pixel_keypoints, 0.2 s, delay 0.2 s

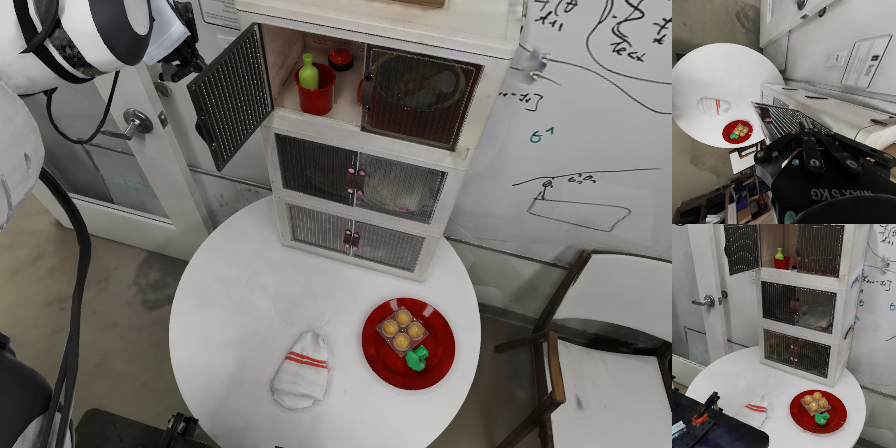R -221 -256 699, 15 12 98, 15 -98 10, 0. Camera 1224, 0 -54 -84

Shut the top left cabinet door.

R399239482432300484434286483
